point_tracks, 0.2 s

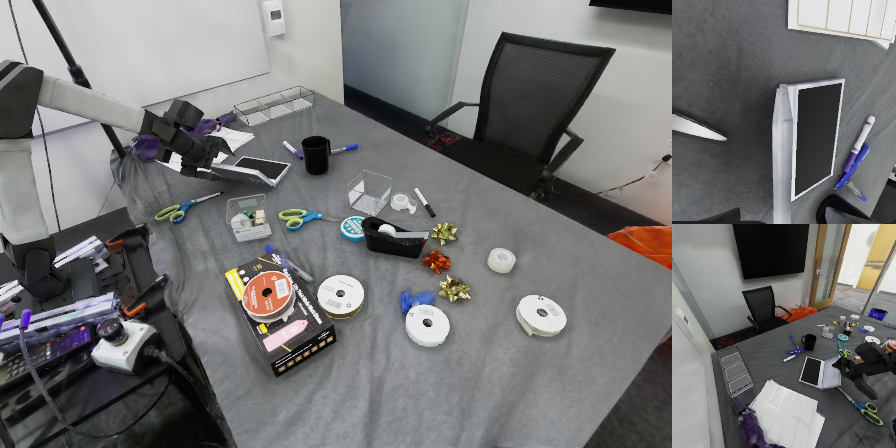R -315 -165 972, 25 21 94, 25 -96 15, 74. Camera 608, -5 -74 -67
0: (202.9, 150.4, 0.858)
1: (224.0, 182.7, 0.965)
2: (233.4, 152.8, 0.979)

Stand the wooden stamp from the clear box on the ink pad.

0: (199.1, 142.1, 0.841)
1: (220.9, 176.1, 0.947)
2: (230.9, 145.9, 0.961)
